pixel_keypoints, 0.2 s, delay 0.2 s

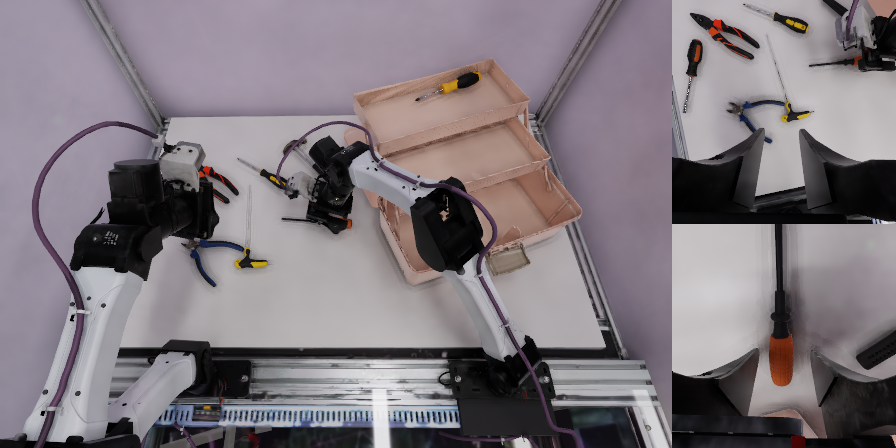R -2 -11 978, -32 46 83, 13 -85 52, 59. L -250 -17 729, 18 -32 93, 98 17 -13, 40. Camera 858, -2 -51 -86

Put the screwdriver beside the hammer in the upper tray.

R515461506497519504501476507 L332519500385490500354482501
